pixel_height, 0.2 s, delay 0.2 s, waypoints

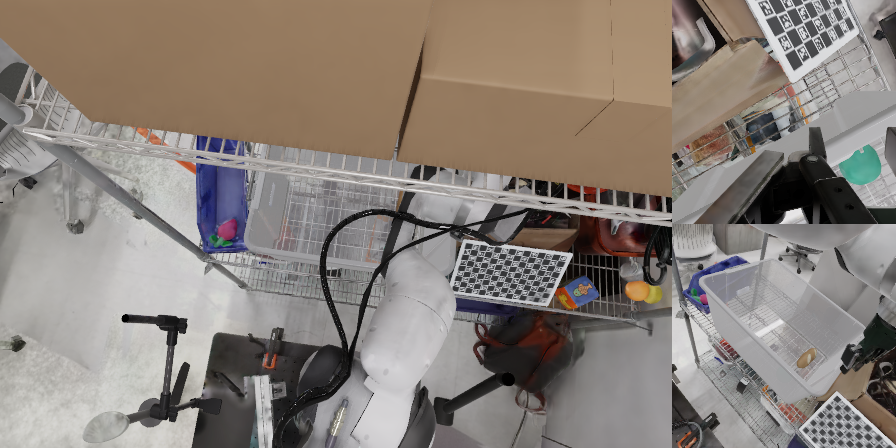R 311 1039 298, 8 99 -14, -59 -7 -81, 42. Camera 1328, 0 96 29, 100 0 0

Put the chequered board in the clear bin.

R475235248502463509499
